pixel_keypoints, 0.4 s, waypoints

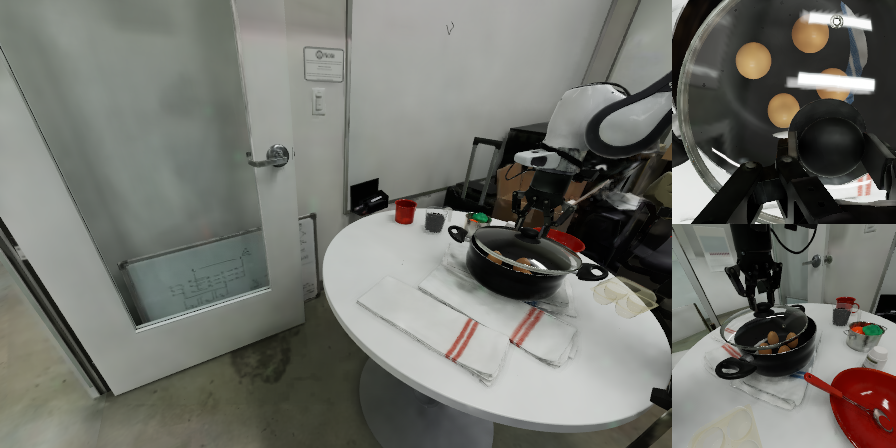R 510 19 703, -7 91 41, 56 38 -73, 45. Camera 516, 1 -89 -46

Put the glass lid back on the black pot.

R705446528682507506692512549
